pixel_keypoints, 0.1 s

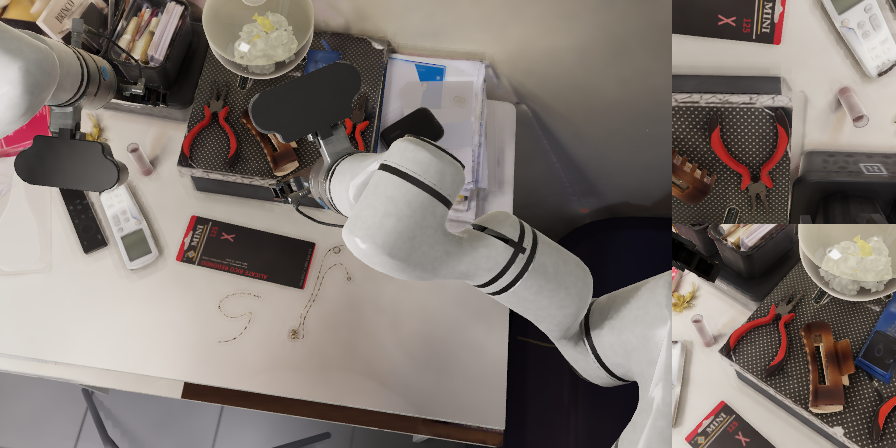R -35 -57 748, -26 -11 96, 88 -43 19, 55. L -244 -158 794, 5 -11 99, -99 -12 4, 44. Camera 889, 0 -37 -93

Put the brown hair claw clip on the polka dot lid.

done
